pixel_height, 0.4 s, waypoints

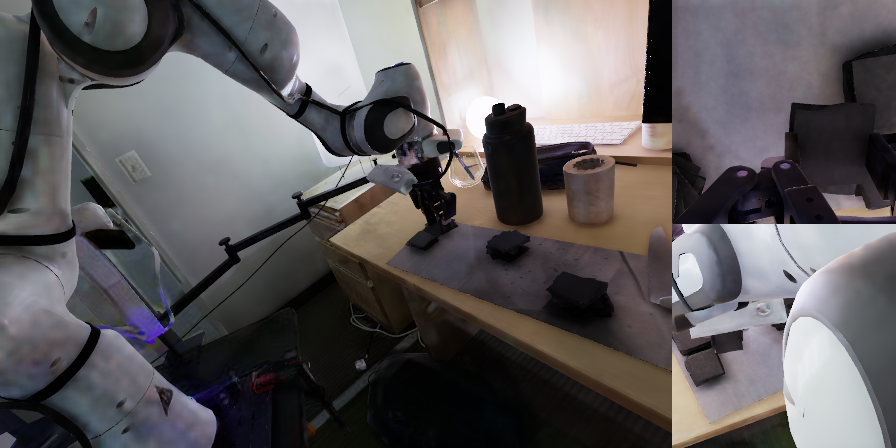R 84 401 655, -2 100 0, -40 0 92, 44. Camera 457, -18 42 89, 92 38 0

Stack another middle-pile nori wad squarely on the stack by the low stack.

R418230041500468498460
